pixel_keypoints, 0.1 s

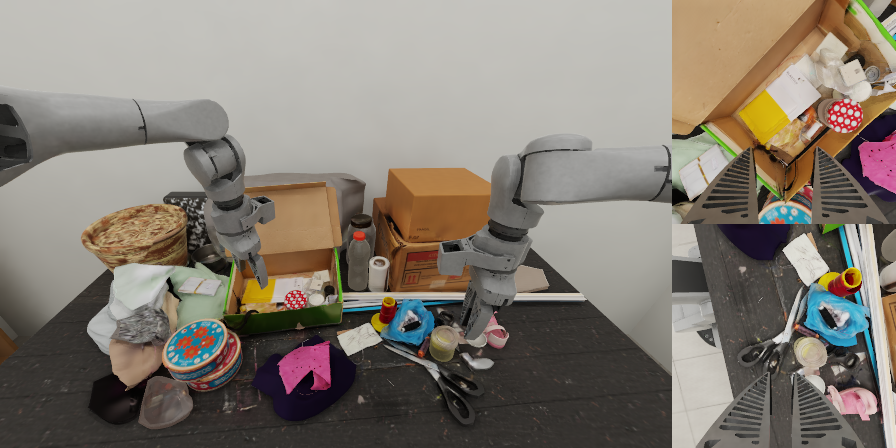R 282 221 578, -1 86 50, 18 -49 85, 28. L -217 134 705, -2 75 67, 79 42 -45, 77. Base. Camera 649, 1 -87 -50

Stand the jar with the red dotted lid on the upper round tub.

R647591500634670495629639505 L423535490448595496416571489 B500500500
